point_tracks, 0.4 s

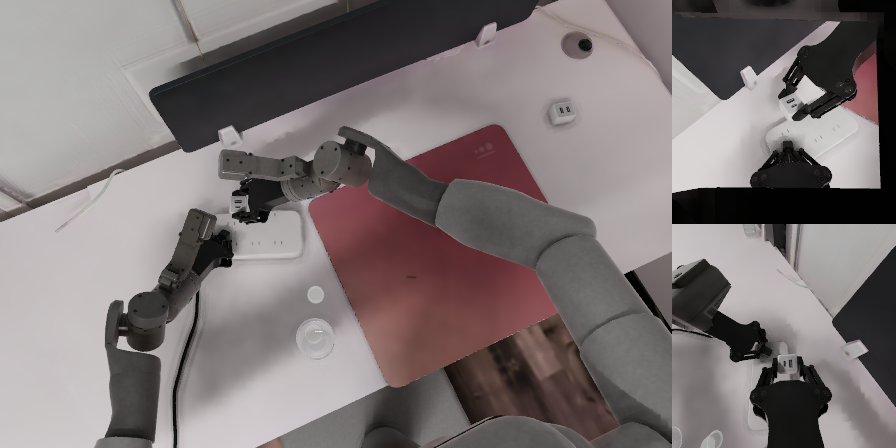R -178 -35 1000, -74 21 63, -3 -96 28, 35. L -210 20 1036, 31 -51 80, 92 38 -11, 0. Camera 1038, 0 -29 -96
0: (283.6, 188.2, 0.924)
1: (238.6, 218.9, 0.992)
2: (239.2, 190.7, 1.007)
10: (192.3, 271.5, 0.940)
11: (229.9, 236.8, 1.035)
12: (220.5, 232.8, 1.037)

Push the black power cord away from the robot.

0: (313.6, 178.5, 0.923)
1: (266.3, 199.3, 0.997)
2: (266.8, 189.0, 1.003)
